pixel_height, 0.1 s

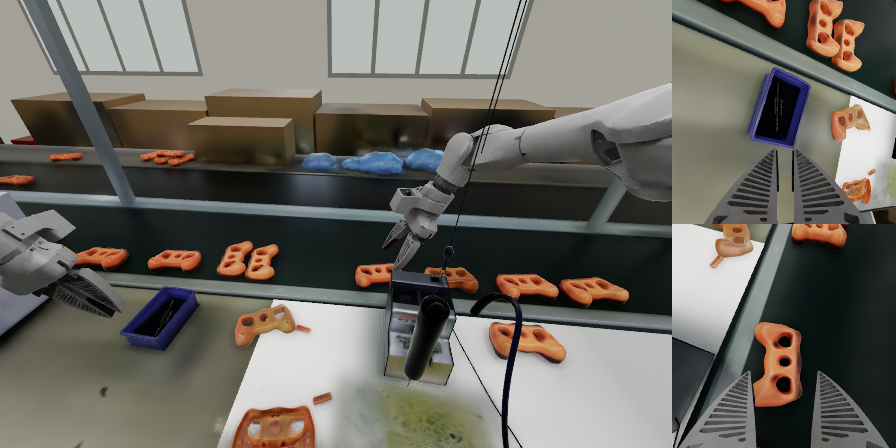R 160 501 606, -40 92 3, -14 -9 99, 81. L -452 440 369, 41 91 11, 90 -42 13, 19. Base. Camera 579, 0 54 84, 100 0 0

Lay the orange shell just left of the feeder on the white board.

R390257077500500500501 L112308139500500500502
